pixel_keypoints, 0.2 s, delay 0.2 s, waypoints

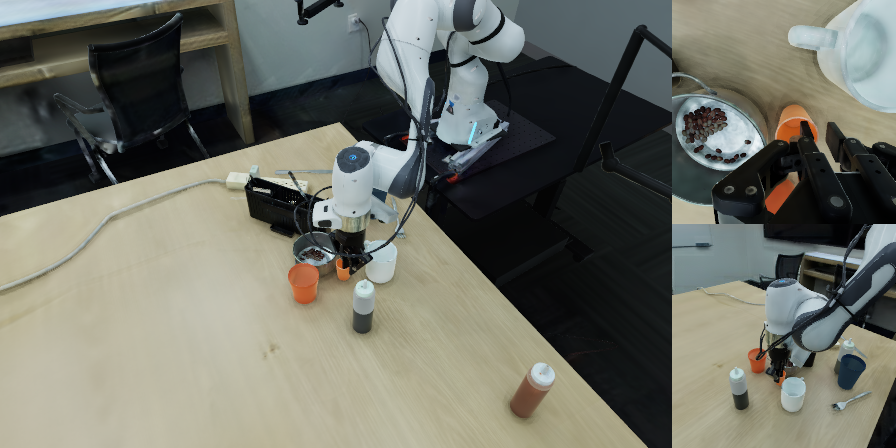R 35 110 1185, 0 71 70, 67 52 -53, 21. Camera 964, 0 -71 -70

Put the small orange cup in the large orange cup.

R515516500511560495516567505
